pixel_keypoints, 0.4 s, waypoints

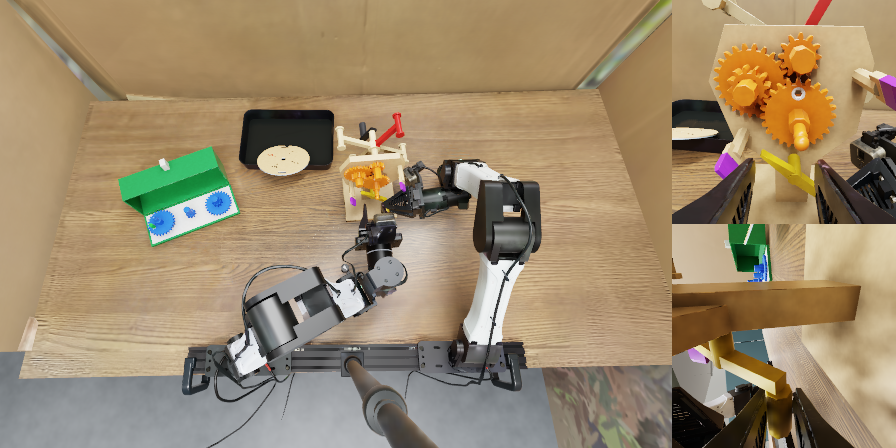R 133 -46 893, -97 16 20, 24 30 92, 15. L 87 -34 796, -8 -94 34, 100 -8 1, 37. Camera 893, -1 -33 -94

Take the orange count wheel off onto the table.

R598462499551471508552475492 L551546493558468491530472493
